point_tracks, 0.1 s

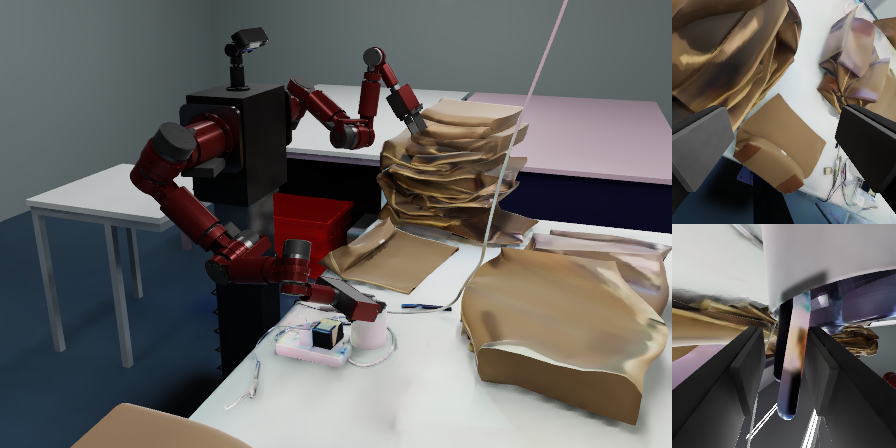R 95 198 1609, 68 19 70, -62 -35 70, 27. L 278 -326 2197, 51 85 10, 19 1 -98, 78. Camera 866, 0 -94 -34
0: (341.5, 298.0, 1.524)
1: (380.6, 307.5, 1.592)
2: (368.0, 299.3, 1.625)
10: (400.2, 97.3, 2.185)
11: (422.4, 126.1, 2.150)
12: (413.5, 130.1, 2.245)

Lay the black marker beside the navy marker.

0: (341.2, 299.0, 1.527)
1: (376.6, 306.0, 1.604)
2: (371.2, 302.5, 1.618)
